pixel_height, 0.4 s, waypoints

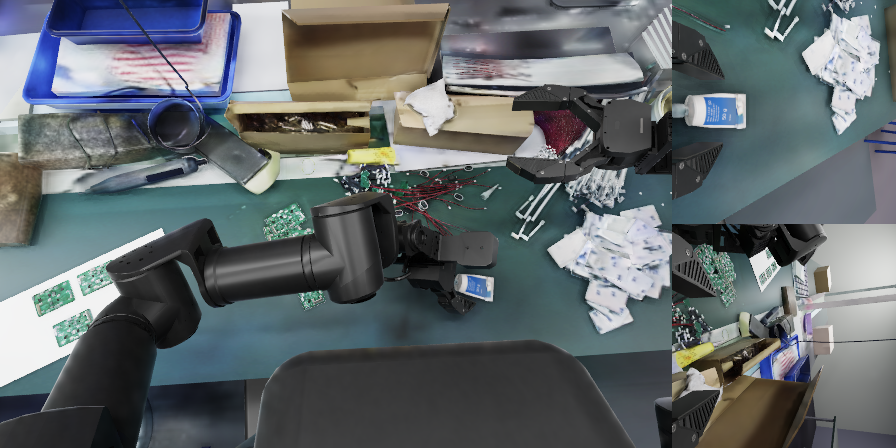R 256 553 290, -93 31 19, 21 1 98, 91. L 245 743 87, 63 77 -12, -19 0 -98, 67. Camera 777, 0 97 26, 100 0 0

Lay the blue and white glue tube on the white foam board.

R506133224500500500499 L472284021500499500460
